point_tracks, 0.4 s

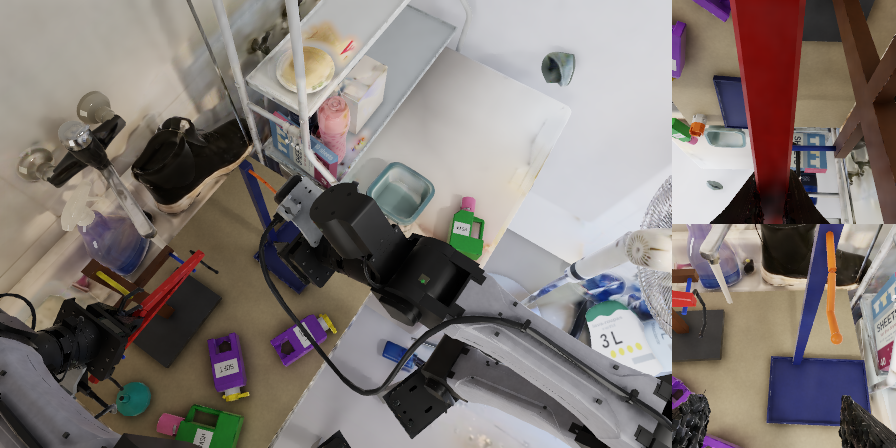R -58 10 629, -61 -19 77, 61 -73 30, 65. L -302 145 648, 28 -5 96, -83 -51 21, 11. Camera 987, 0 -39 -92
0: (348.1, 250.7, 0.537)
1: (276.3, 252.6, 0.616)
2: (314.1, 209.6, 0.642)
10: (61.8, 347.6, 0.533)
11: (125.2, 315.7, 0.651)
12: (140.4, 327.3, 0.645)

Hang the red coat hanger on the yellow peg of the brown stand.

0: (347.9, 250.6, 0.537)
1: (276.2, 252.9, 0.617)
2: (314.2, 209.6, 0.643)
10: (50.1, 333.0, 0.544)
11: (117.8, 304.8, 0.661)
12: (127.5, 312.2, 0.657)
